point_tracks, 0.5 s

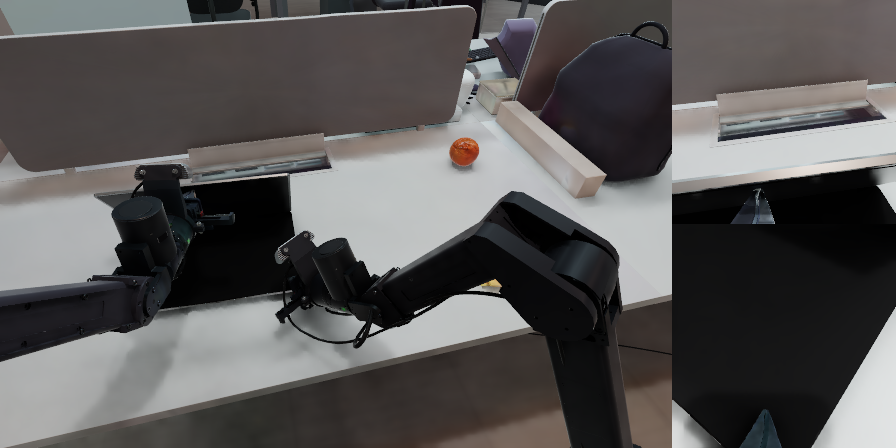R -82 109 734, -62 -1 79, 68 -50 53, 0. L -248 -48 665, -3 -58 81, 100 -3 2, 0. Camera 605, 0 -73 -68
0: (331.4, 290.6, 0.639)
1: (289.0, 284.7, 0.728)
2: (296.8, 278.5, 0.739)
10: (169.6, 239.3, 0.568)
11: (197.8, 196.2, 0.665)
12: (186.1, 196.6, 0.665)

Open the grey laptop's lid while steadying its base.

0: (333.6, 296.6, 0.645)
1: (293.0, 293.3, 0.736)
2: (300.7, 287.1, 0.747)
10: (166.9, 210.0, 0.598)
11: (192.8, 173.3, 0.696)
12: (181.5, 173.6, 0.696)
